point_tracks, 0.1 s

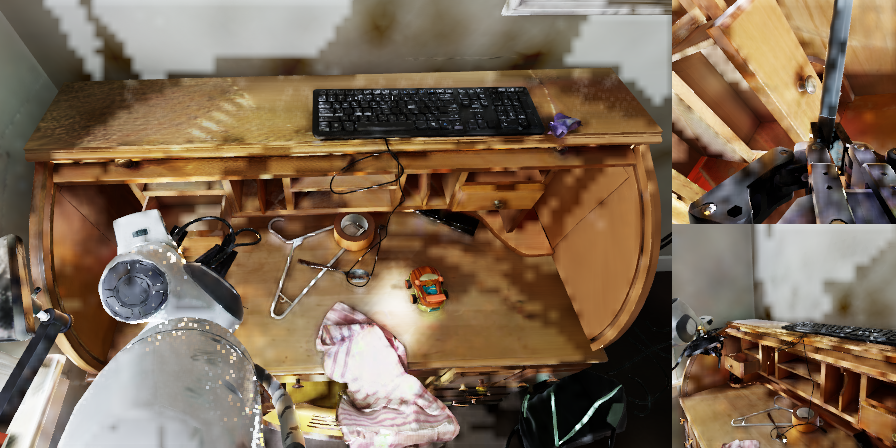R -335 62 722, -33 -3 94, -46 88 -13, 12. Camera 1082, 0 -57 -82
0: (159.9, 263.2, 0.609)
1: (171.6, 248.1, 0.724)
2: (163.2, 262.2, 0.720)

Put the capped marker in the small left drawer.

0: (155.3, 249.3, 0.614)
1: (162.7, 236.7, 0.726)
2: (158.3, 245.9, 0.724)
